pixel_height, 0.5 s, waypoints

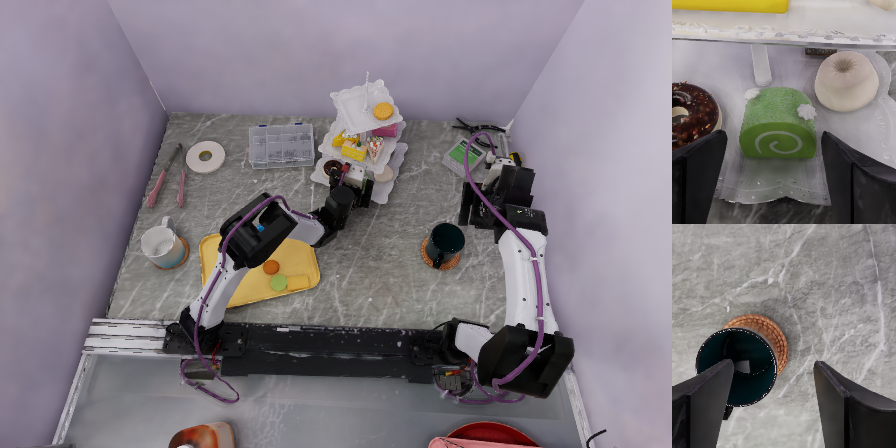R 348 799 440, 5 77 64, 100 1 -8, 63. L 71 925 622, 34 16 93, 94 0 -35, 71. Camera 972, 1 89 46, 100 -1 0

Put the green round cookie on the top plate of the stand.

R475215174500500500499 L350187092500501501501
